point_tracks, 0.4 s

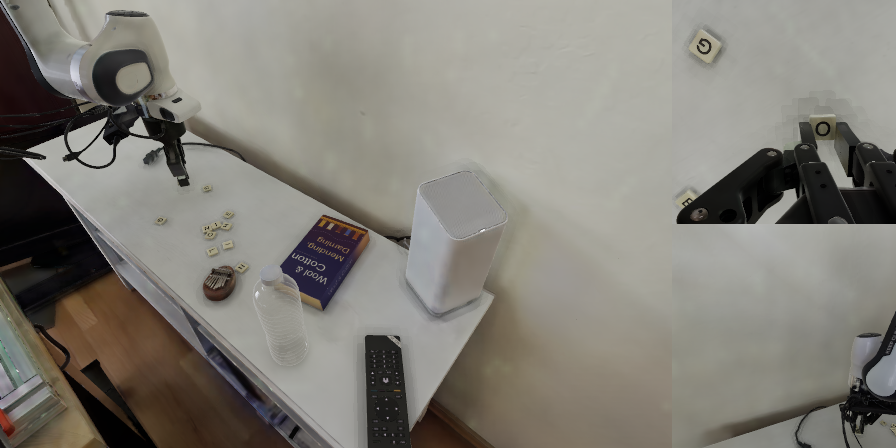R -356 -108 875, 1 74 68, -32 -64 70, 18. Camera 563, -3 -72 -70
0: (167.4, 131.4, 0.793)
1: (183.7, 182.4, 0.862)
2: (183.2, 173.5, 0.888)

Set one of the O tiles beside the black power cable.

0: (146.8, 133.7, 0.796)
1: (167.2, 181.2, 0.874)
2: (165.0, 176.9, 0.886)
